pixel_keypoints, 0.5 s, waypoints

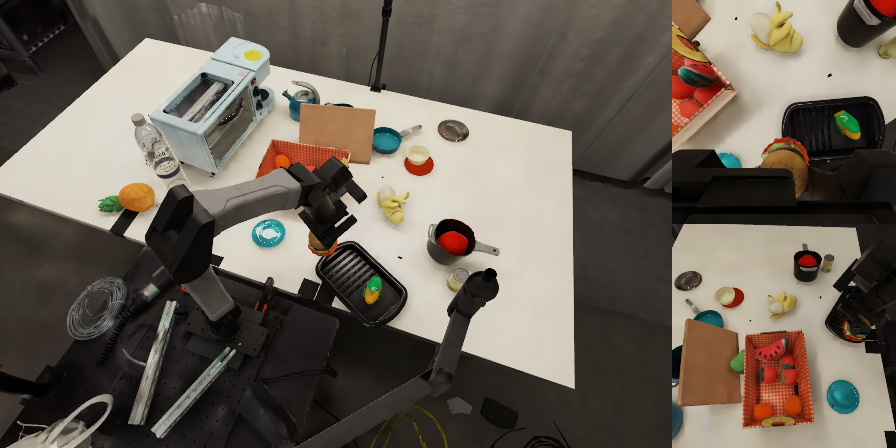R -39 33 909, 25 35 90, 59 68 -42, 61. Camera 918, 0 -54 -84

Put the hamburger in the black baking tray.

R497516490505525488517560486
